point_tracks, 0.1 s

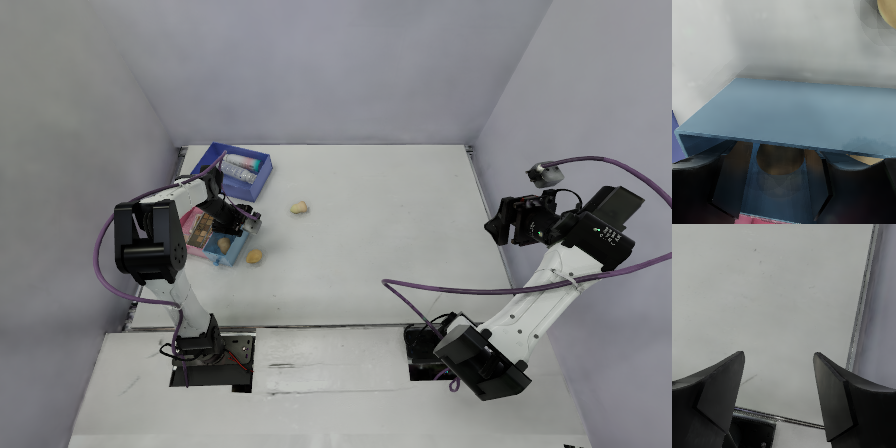R 373 -5 660, -19 -39 90, 97 -19 12, 61. L -323 9 951, 32 43 85, -27 89 -35, 43. Camera 855, 2 -52 -86
0: (547.0, 246.2, 0.552)
1: (485.7, 225.3, 0.655)
2: (518.5, 218.5, 0.665)
10: (211.3, 209.2, 0.849)
11: (232.5, 235.6, 0.940)
12: (240.1, 218.2, 0.962)

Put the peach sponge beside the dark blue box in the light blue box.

0: (546.9, 246.2, 0.552)
1: (485.6, 225.2, 0.655)
2: (518.4, 218.5, 0.665)
10: (209.6, 208.3, 0.844)
11: (231.2, 235.0, 0.934)
12: (239.1, 217.2, 0.956)
